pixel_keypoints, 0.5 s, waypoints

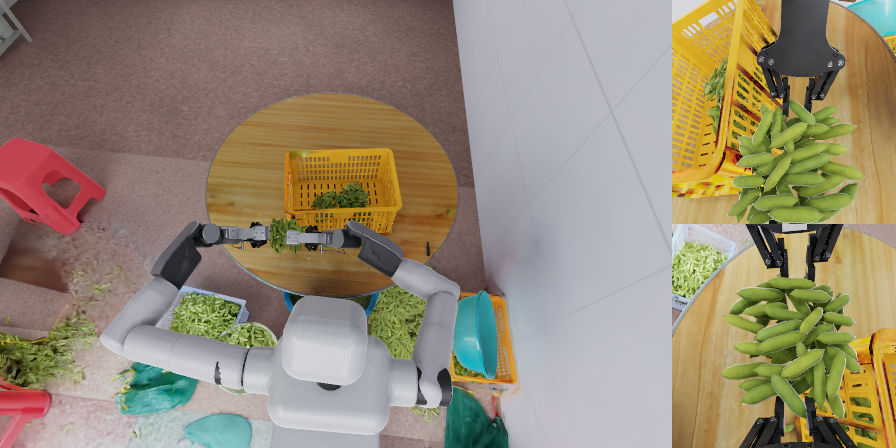R -113 50 1262, -56 3 83, 6 -100 7, 18. L -245 39 1258, 56 2 83, 4 100 -5, 18. Camera 1309, 2 -51 -86

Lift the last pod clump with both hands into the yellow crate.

R489516481471521482471509481 L412509485439516484439505484
